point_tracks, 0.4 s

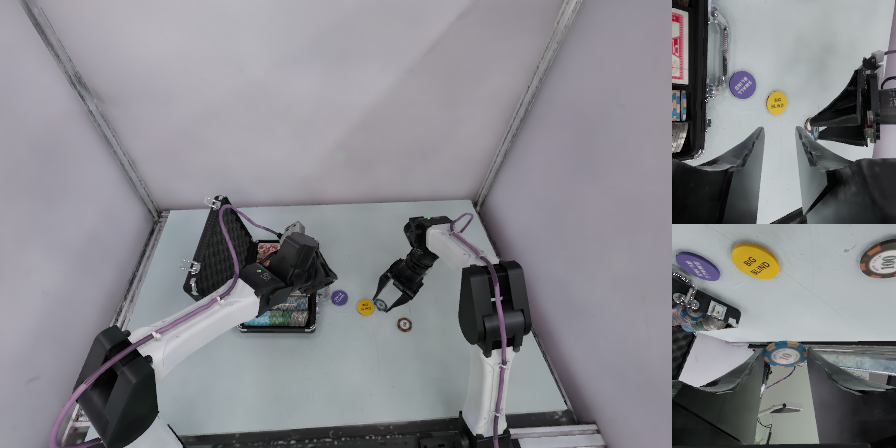R 125 200 858, -45 72 53, 72 64 -26, 39. L -20 130 807, 36 -7 93, 82 -45 -35, 27. Camera 869, 0 -66 -75
0: (410.2, 271.2, 0.795)
1: (375.5, 293.4, 0.866)
2: (392.9, 309.3, 0.850)
10: (305.6, 289.5, 0.695)
11: (335.6, 273.4, 0.799)
12: (319.9, 281.1, 0.815)

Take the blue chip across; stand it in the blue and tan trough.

0: (401.9, 257.5, 0.779)
1: (360.8, 274.5, 0.843)
2: (368.7, 291.6, 0.820)
10: (318.8, 297.1, 0.684)
11: (351.4, 277.1, 0.779)
12: (337.1, 287.1, 0.800)
